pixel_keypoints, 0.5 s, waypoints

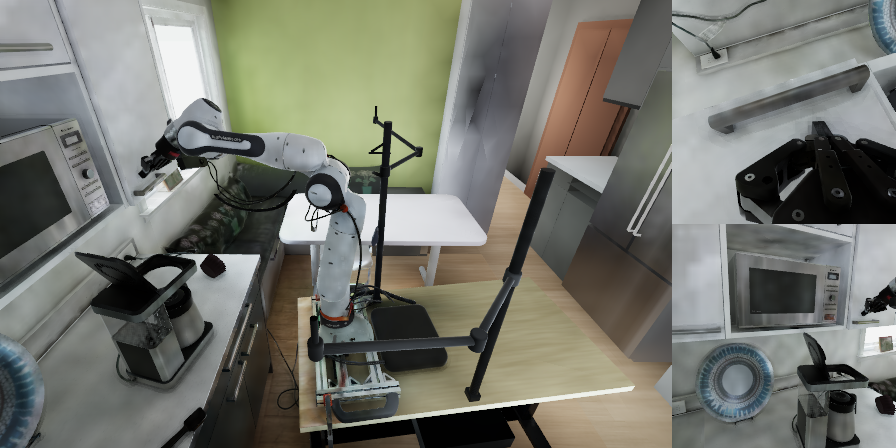R -648 -169 1081, -77 59 25, -13 24 -96, 1. Camera 976, 0 -87 -50

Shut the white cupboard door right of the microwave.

R326390497308424504300425495
